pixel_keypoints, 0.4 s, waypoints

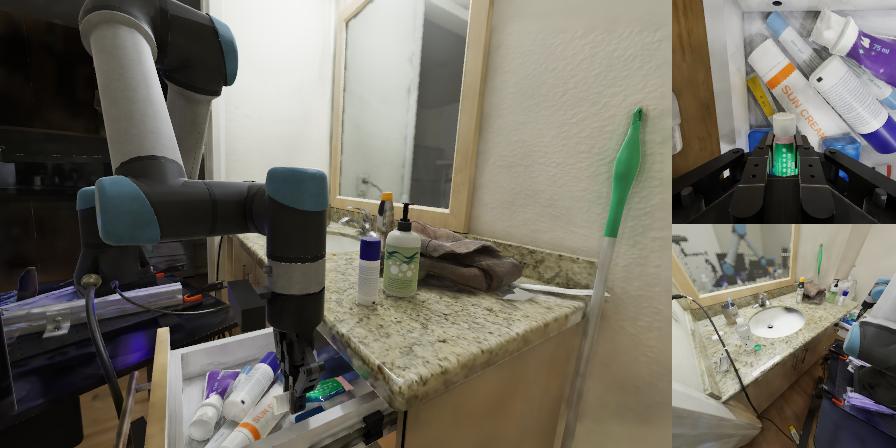R -57 232 379, -4 99 14, -50 -14 86, 17. Camera 217, 4 -99 -15

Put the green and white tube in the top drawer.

R464637510466767526459749495
